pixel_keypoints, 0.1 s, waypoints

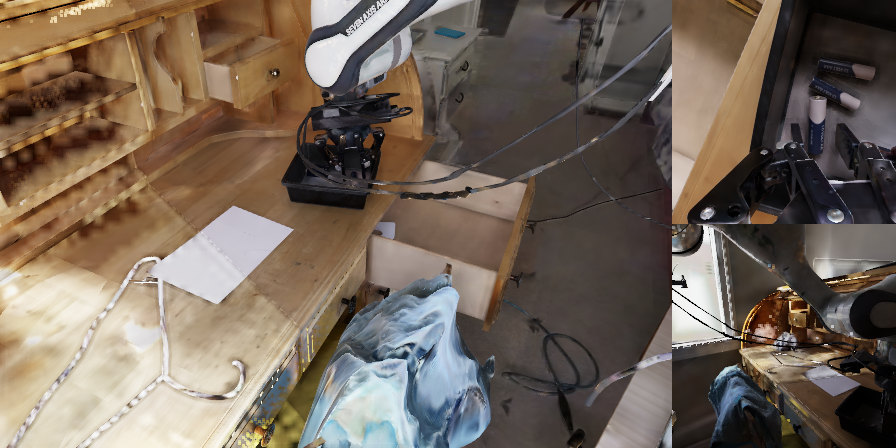R 36 -103 972, 12 80 59, -99 12 4, 35. Camera 525, 0 -80 -60

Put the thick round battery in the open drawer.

R512347501533425503503430503
